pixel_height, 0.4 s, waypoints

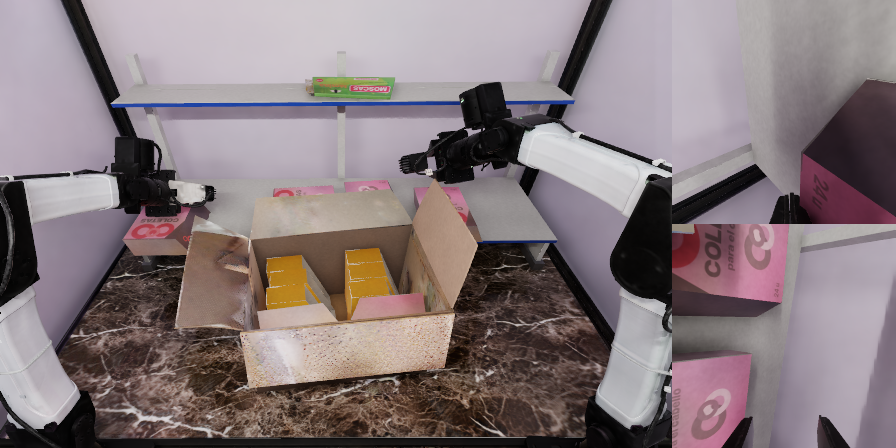R 211 410 681, -31 64 70, -15 -76 63, 37. L -387 499 697, 0 62 78, 1 78 -62, 0. Camera 653, -1 65 76, 100 1 0

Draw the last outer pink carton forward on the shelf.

R445174212513498495463 L167187197500504500518
